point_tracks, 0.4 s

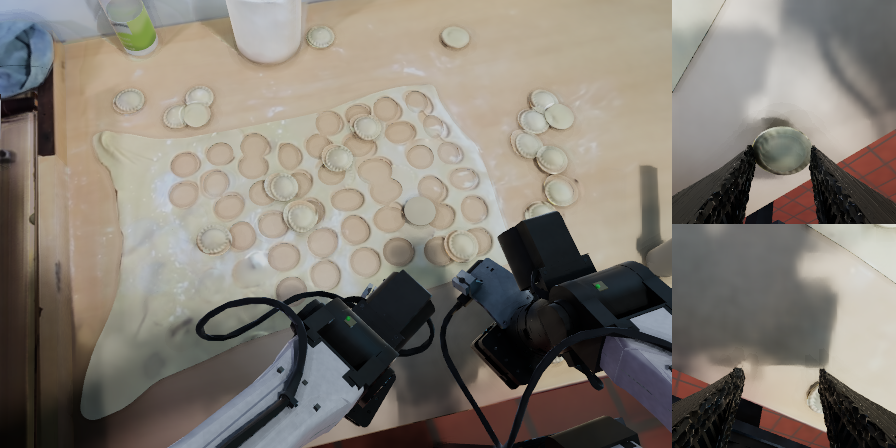R 214 150 653, -4 34 94, 74 -62 25, 62. L 6 198 639, 0 39 92, 84 50 -21, 45. Camera 696, 0 -38 -92
0: (544.4, 328.2, 0.540)
1: (483.2, 364.8, 0.643)
2: (525.8, 320.4, 0.663)
10: (342.6, 371.8, 0.528)
11: (363.2, 398.7, 0.632)
12: (319.4, 369.0, 0.645)

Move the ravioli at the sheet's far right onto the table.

0: (546.3, 293.1, 0.519)
1: (480.5, 334.0, 0.622)
2: (529.5, 293.8, 0.641)
10: (342.8, 373.6, 0.542)
11: (361.5, 399.0, 0.646)
12: (320.1, 370.9, 0.659)
